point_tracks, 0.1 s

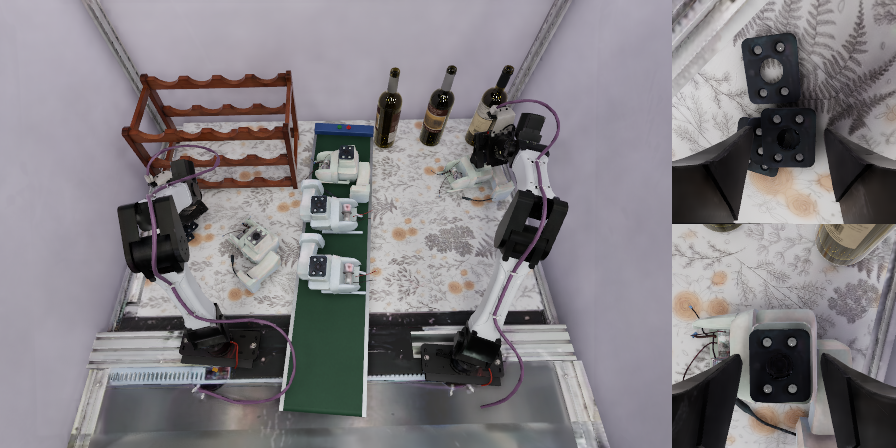R 447 -207 1116, -19 -32 93, 97 -22 12, 67. L -454 -6 1105, -54 20 82, 59 -60 54, 61. Camera 987, 0 -48 -88
0: (507.7, 162.5, 1.004)
1: (469.9, 158.8, 1.110)
2: (496.2, 153.1, 1.121)
10: (193.8, 213.0, 1.007)
11: (195.6, 214.1, 1.126)
12: (173.9, 230.2, 1.083)

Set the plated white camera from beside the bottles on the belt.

0: (507.9, 163.4, 1.004)
1: (476.4, 158.1, 1.113)
2: (489.8, 155.3, 1.118)
10: (193.8, 213.1, 1.009)
11: (190.6, 218.5, 1.118)
12: (179.8, 226.4, 1.096)
